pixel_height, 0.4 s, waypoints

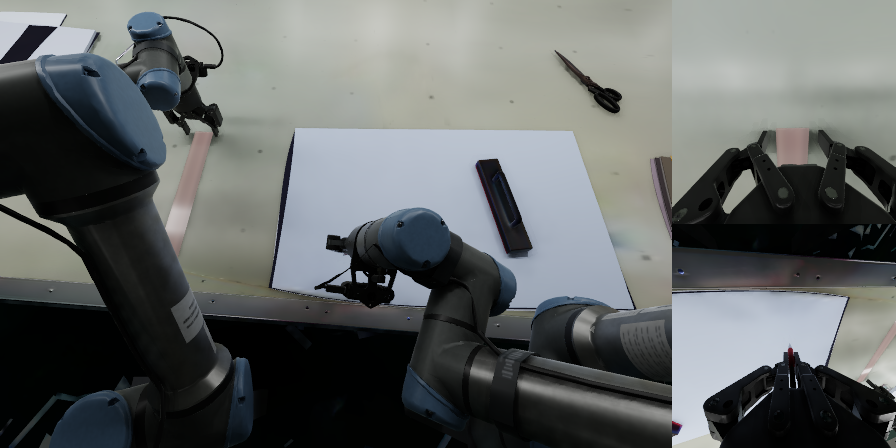R 29 646 251, -22 92 31, -97 -25 5, 10. L -378 738 639, 0 100 0, 100 0 -6, 76. Camera 748, 0 90 43, 100 0 0

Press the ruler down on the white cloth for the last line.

R350249102500500500490 L199127035500499500511
